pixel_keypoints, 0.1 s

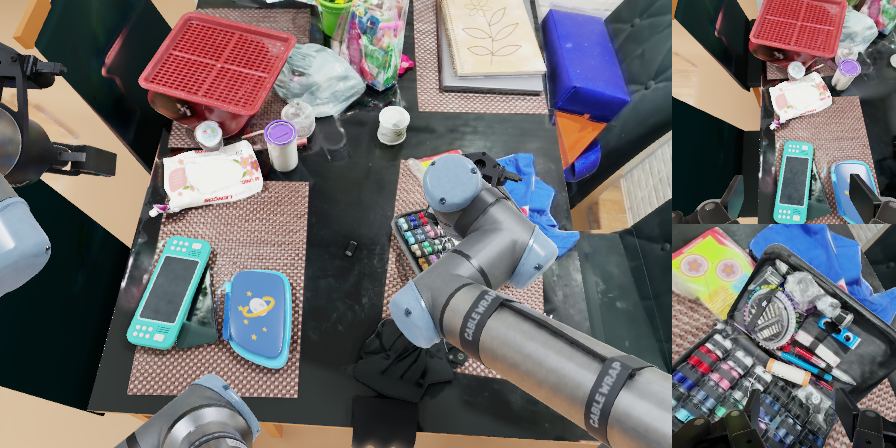R 245 21 989, 31 25 92, 86 33 -38, 66. L -331 -72 689, 4 3 100, 100 6 -4, 88. Camera 978, 0 -48 -88

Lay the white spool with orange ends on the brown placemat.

R617493570618498560654539546
